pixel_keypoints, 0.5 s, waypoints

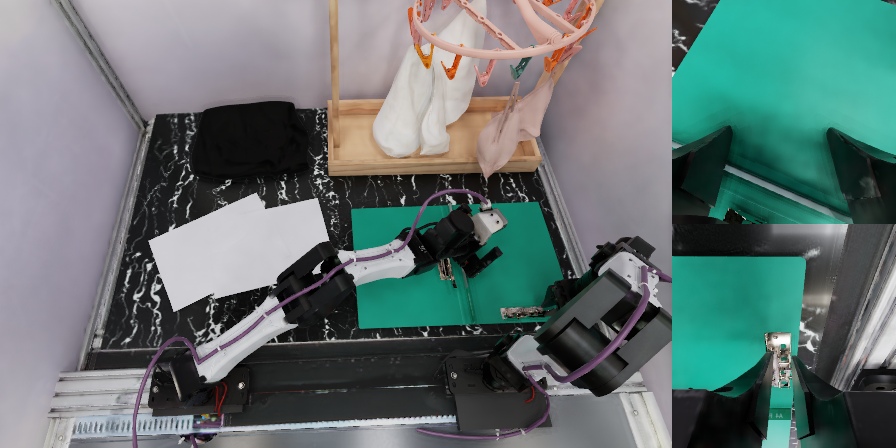R 472 187 869, 13 47 87, 5 87 -48, 18. L 341 51 967, 82 -11 55, 41 80 -44, 91. Camera 899, -1 -48 -88

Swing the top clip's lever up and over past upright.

R732604498710620497714640500 L604546513650565513622507515
